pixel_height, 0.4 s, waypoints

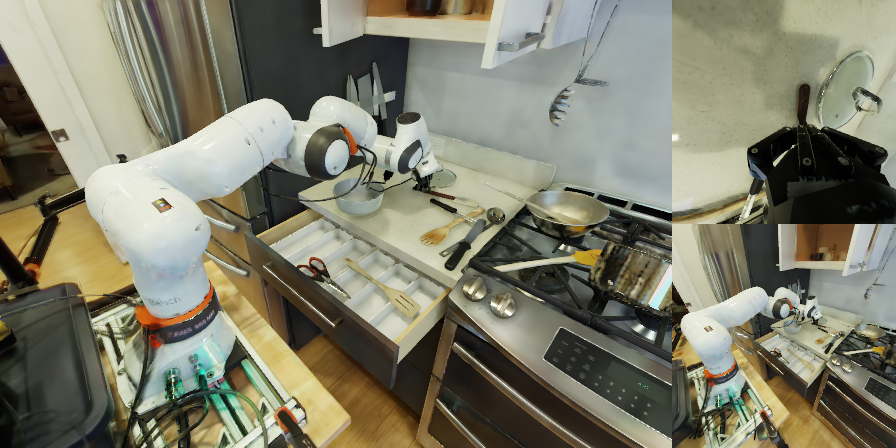R 321 607 1069, 34 88 32, 47 -45 76, 0. Camera 627, -2 58 82, 100 3 0

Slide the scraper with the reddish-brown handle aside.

R428189016503497497500
